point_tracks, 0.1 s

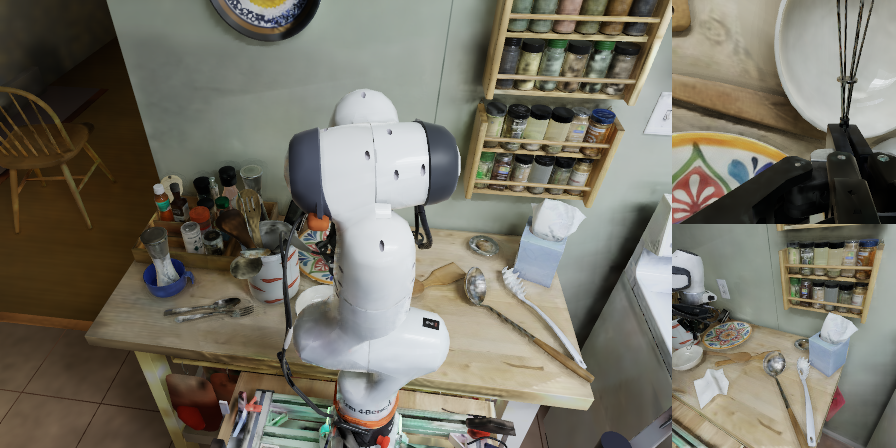R -5 115 1212, -23 84 49, -88 4 -48, 4. Camera 979, 0 -77 -64
0: (345.2, 229.8, 1.153)
1: (338.1, 269.5, 1.217)
2: (329.5, 270.3, 1.206)

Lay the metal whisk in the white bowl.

0: (342.4, 247.0, 1.126)
1: (331.1, 286.4, 1.188)
2: (324.6, 287.7, 1.176)
